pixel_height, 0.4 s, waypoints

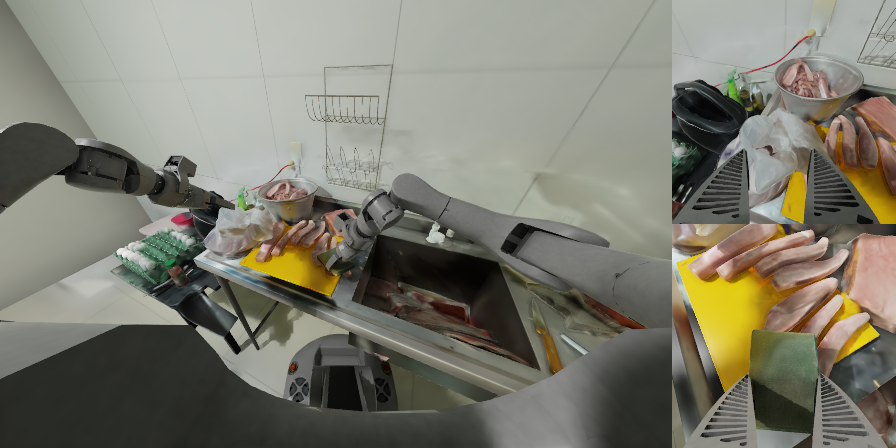R 10 522 503, -29 89 35, 78 1 63, 81. L -415 336 593, 5 67 74, 100 0 -6, 79. Base. Camera 608, 0 57 82, 100 -1 0

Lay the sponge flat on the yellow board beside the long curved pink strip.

R298259076501488501460 L220206271500500500501 B500500500
